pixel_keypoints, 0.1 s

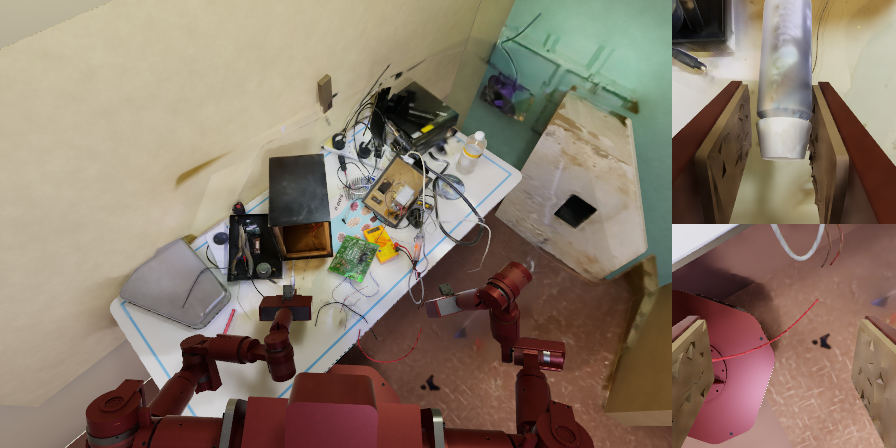R 298 232 1050, -13 26 96, 96 -21 19, 45. L -138 215 1131, 0 -20 98, 100 -1 0, 18. Camera 1198, 0 -48 -88

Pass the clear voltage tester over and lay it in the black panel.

R625621496599628500616618496 L434624515441598513435598511
